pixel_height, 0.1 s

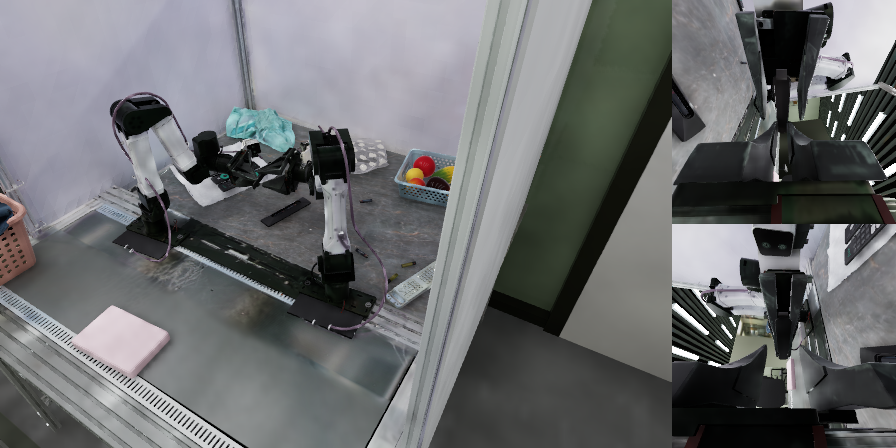R -211 733 1115, -95 4 31, 9 99 15, 50. L -239 738 1103, 93 -3 -37, -9 -99 -15, 16. Camera 902, 0 64 77, 100 0 0

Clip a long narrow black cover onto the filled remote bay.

R266174170501502500500 L256180164500500500484
